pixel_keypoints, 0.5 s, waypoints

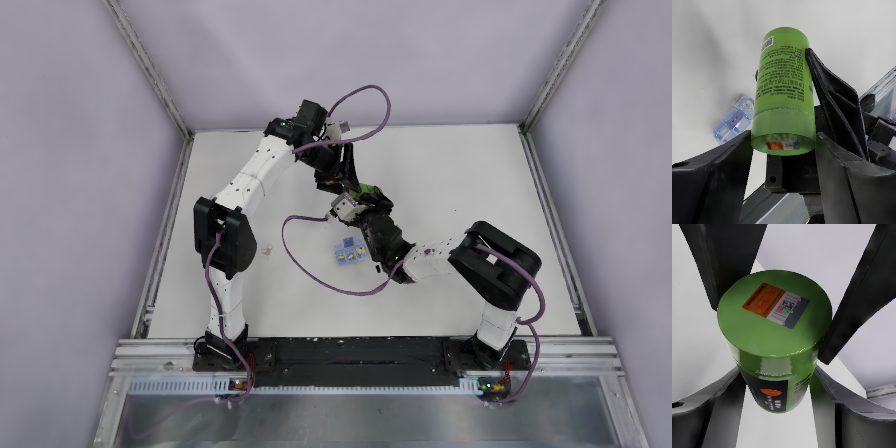R 83 -76 970, -27 -79 55, 61 -58 -54, 49. L 35 -88 923, 68 28 68, 72 -10 -69, 49. Camera 955, -4 -50 -87

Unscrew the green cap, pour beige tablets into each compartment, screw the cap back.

R549511502530461491536451515 L482422500526453499502448510
